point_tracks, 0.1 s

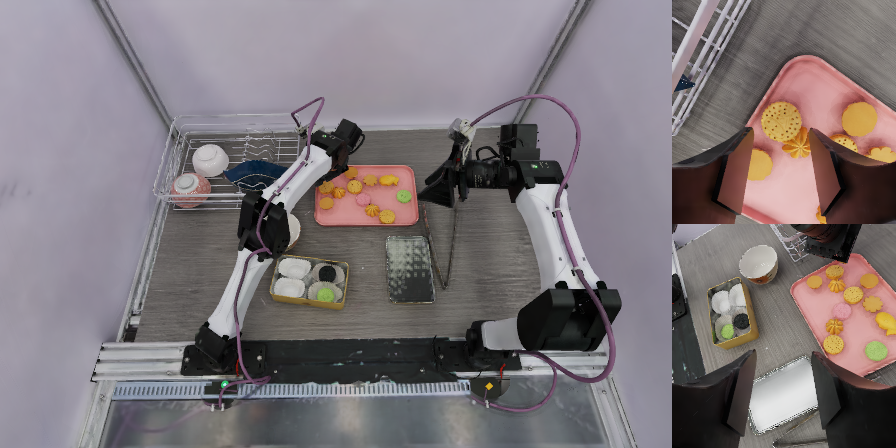R 200 -81 808, -87 -8 48, 41 -66 63, 50. L -35 -145 1089, -29 -8 96, 84 -51 21, 53. Camera 944, -2 -50 -86
0: (485.6, 188.9, 0.750)
1: (423.0, 196.6, 0.786)
2: (431.3, 177.7, 0.831)
10: (335.7, 172.5, 0.974)
11: (334.4, 169.0, 1.096)
12: (313.7, 180.8, 1.081)

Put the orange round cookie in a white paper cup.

0: (485.6, 188.8, 0.750)
1: (423.1, 196.4, 0.787)
2: (431.2, 177.7, 0.830)
10: (336.6, 175.6, 0.987)
11: (335.1, 172.1, 1.109)
12: (314.5, 183.9, 1.093)
